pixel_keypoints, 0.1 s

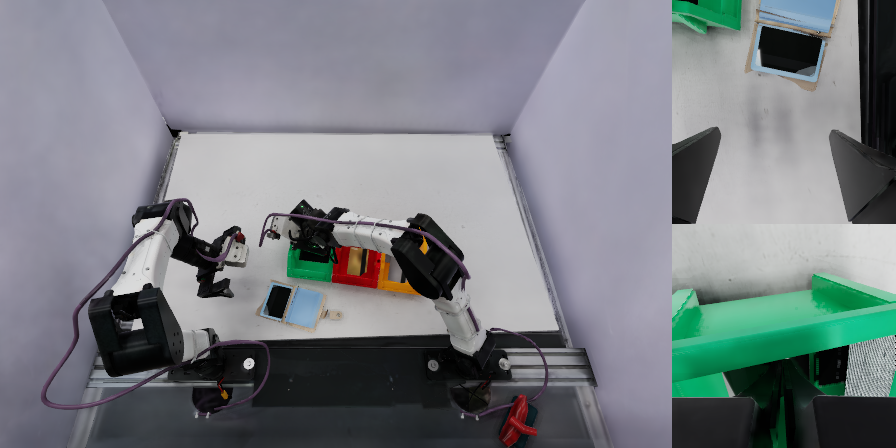R -56 61 1055, -32 17 93, 22 -95 24, 0. L -241 121 883, 67 41 62, -5 86 -52, 90. Camera 957, 1 -52 -86

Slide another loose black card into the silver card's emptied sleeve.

R493526496480543495482528498 L353549500395607502404547498
